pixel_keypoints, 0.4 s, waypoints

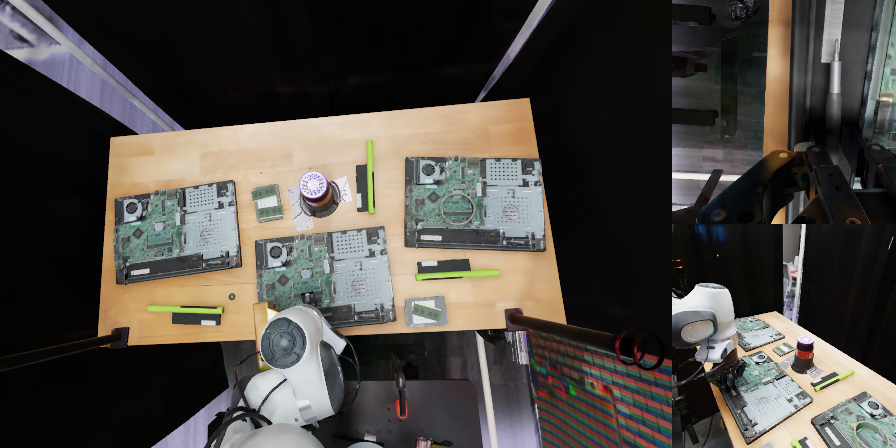R -50 232 815, 8 17 98, -12 -98 18, 21. Camera 861, -8 -17 -98

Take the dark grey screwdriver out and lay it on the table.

R472648501481645503479633499
